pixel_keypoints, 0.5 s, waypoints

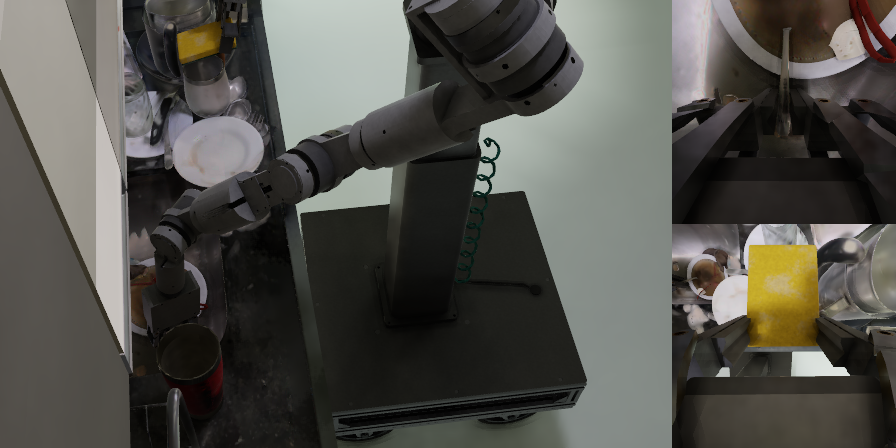R -213 -357 1582, -25 61 75, -17 -79 59, 64. L -306 224 1577, -14 57 81, 86 -35 38, 13. Base. Camera 1429, 0 -59 -81

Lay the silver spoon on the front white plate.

R398144500390240501386199499 L334625498343664498330674499 B500500500
